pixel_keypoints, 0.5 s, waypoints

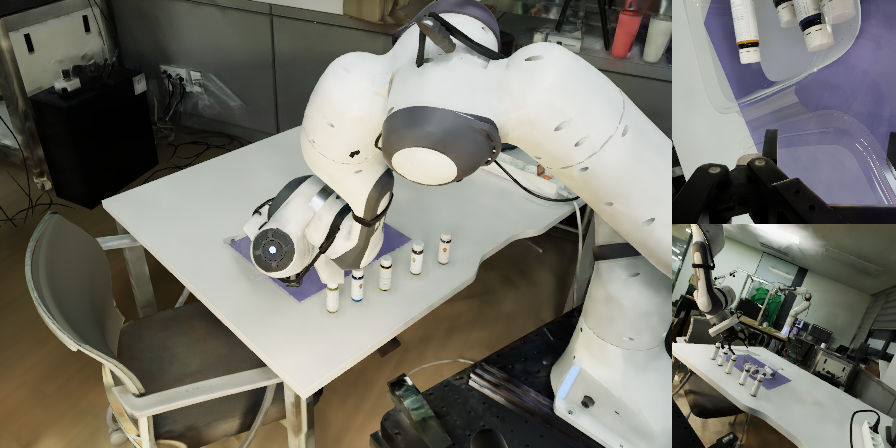R -76 56 1274, 6 5 100, -3 100 -4, 69. Camera 836, 0 -82 -58

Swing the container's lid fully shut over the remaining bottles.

R447538497457499495454567499
